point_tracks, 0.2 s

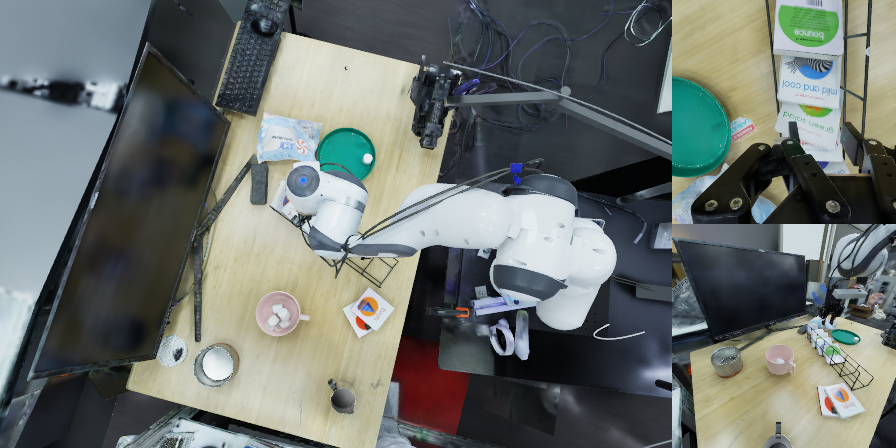R -63 -36 1260, 1 16 99, -67 74 -11, 43. Camera 1406, 0 -13 -99
0: (310.3, 202.2, 1.141)
1: (320.9, 202.6, 1.263)
2: (305.6, 219.3, 1.256)

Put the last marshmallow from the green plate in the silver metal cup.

0: (323.6, 180.9, 1.184)
1: (330.0, 181.8, 1.307)
2: (318.7, 200.0, 1.299)
